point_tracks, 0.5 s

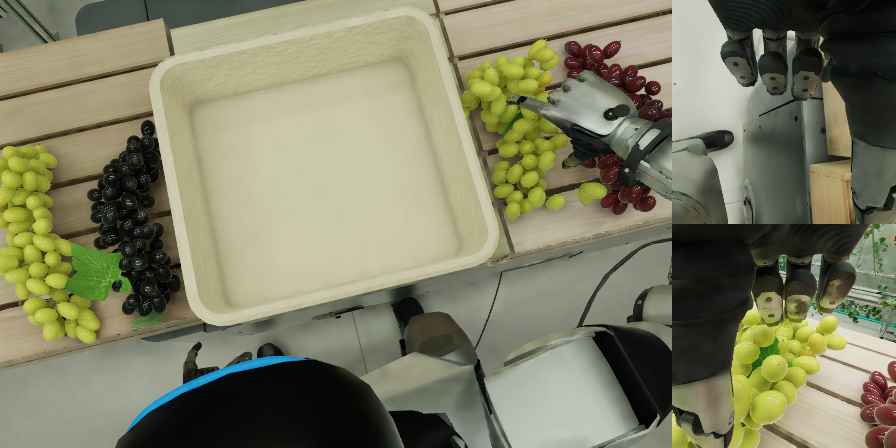R 264 -114 688, -2 10 100, 66 75 -6, 87, tips -18 -55 135, -19 -167 128, 3 -89 86, 15 -87 85, 32 -94 83. L -174 212 891, 58 -49 65, -75 -3 66, 93, tips -9 50 135, -13 165 126, 9 87 86, 22 90 85, 38 96 78. Camera 1022, 0 -21 -98
0: (596.3, 101.5, 0.568)
1: (519.6, 100.3, 0.691)
2: (579.3, 164.2, 0.685)
3: (-0.018, -0.055, 0.135)
4: (-0.019, -0.167, 0.128)
5: (0.003, -0.089, 0.086)
6: (0.015, -0.087, 0.085)
7: (0.032, -0.094, 0.083)
10: (169.6, 409.2, 0.814)
11: (206.4, 349.9, 0.928)
12: (250.7, 363.0, 0.854)
13: (-0.009, 0.050, 0.135)
14: (-0.013, 0.165, 0.126)
15: (0.009, 0.087, 0.086)
16: (0.022, 0.090, 0.085)
17: (0.038, 0.096, 0.078)

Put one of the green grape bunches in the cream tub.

0: (581.9, 110.9, 0.590)
1: (511.2, 109.1, 0.713)
2: (568.3, 169.8, 0.705)
